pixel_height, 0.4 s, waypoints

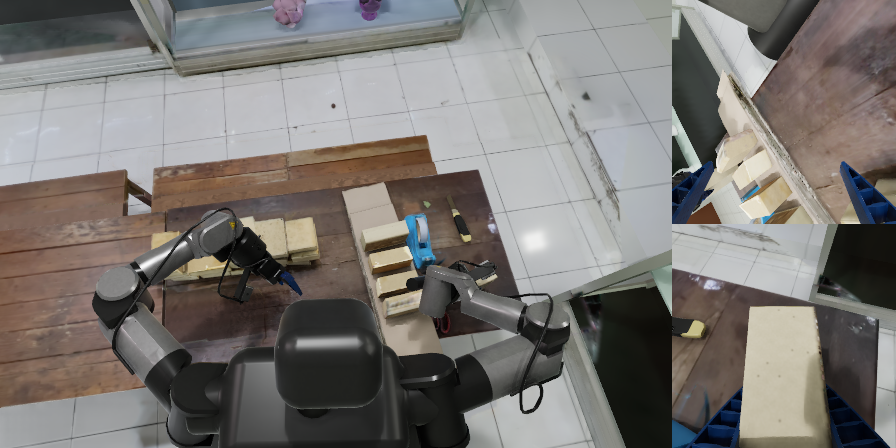R 420 1158 289, 63 73 28, 43 -3 -90, 50. L -139 1082 255, 52 75 -40, -61 66 44, 101. Camera 1296, 0 92 38, 100 0 0

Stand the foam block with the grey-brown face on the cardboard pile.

R471286213461511526458 L289287214500500500501
